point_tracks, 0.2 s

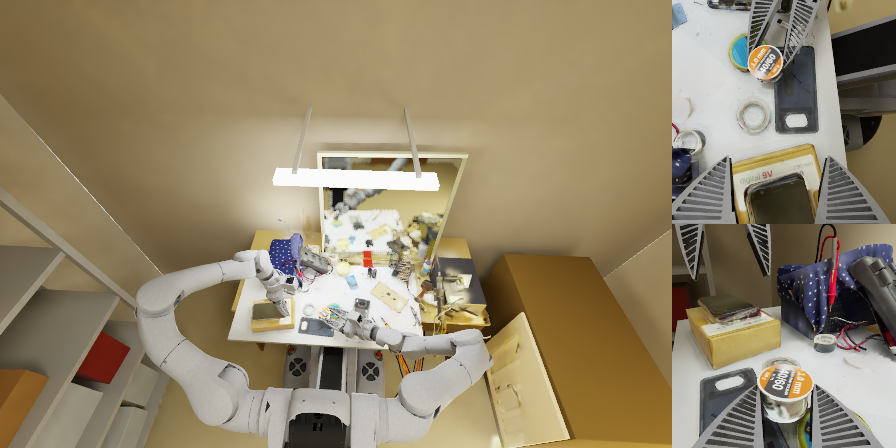R -39 417 1312, -81 -12 58, 50 -65 56, 47. L -200 346 1239, 24 66 71, -15 75 -64, 87. Camera 1313, -1 -65 -76
0: (349.3, 323.5, 1.243)
1: (323.7, 321.1, 1.294)
2: (331.3, 309.0, 1.331)
10: (279.3, 290.2, 1.154)
11: (286.6, 315.7, 1.205)
12: (292.9, 292.7, 1.274)

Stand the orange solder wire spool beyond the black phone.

0: (349.7, 324.2, 1.240)
1: (324.3, 321.2, 1.292)
2: (331.0, 310.4, 1.326)
10: (279.3, 290.2, 1.154)
11: (286.5, 315.9, 1.204)
12: (292.9, 292.6, 1.274)
